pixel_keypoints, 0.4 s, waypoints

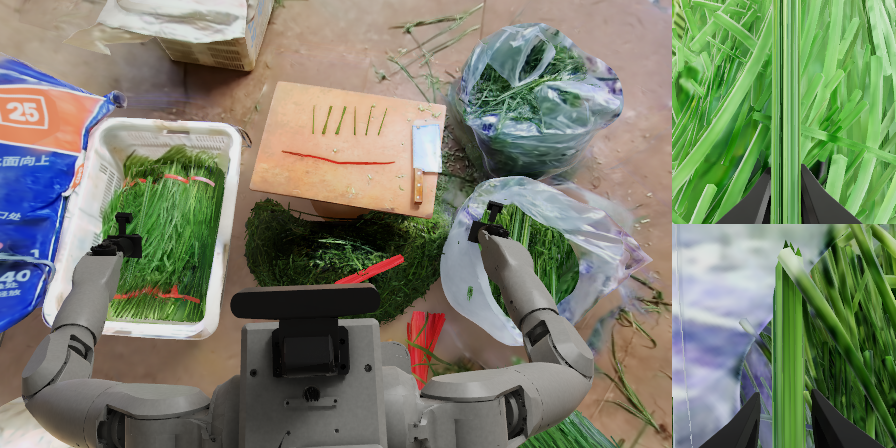R 473 27 1595, 12 -7 99, 96 26 -9, 31. L -634 52 1566, 4 -19 98, 100 6 -3, 17. Camera 1367, 0 -33 -94

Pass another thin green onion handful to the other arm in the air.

R652518500640510500650514500 L285538503308525503299525503
